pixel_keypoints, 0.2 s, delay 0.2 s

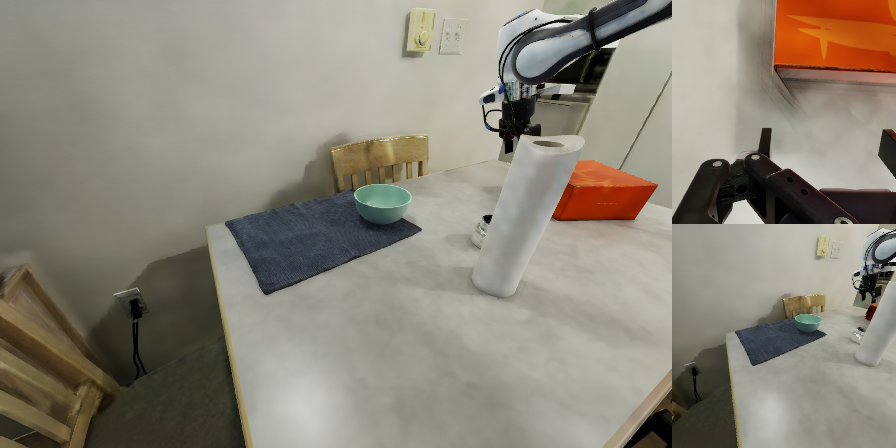R 537 -202 787, 33 81 49, 5 50 -86, 80. Camera 373, -2 -86 -51

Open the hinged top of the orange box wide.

R668343544664394536682408540
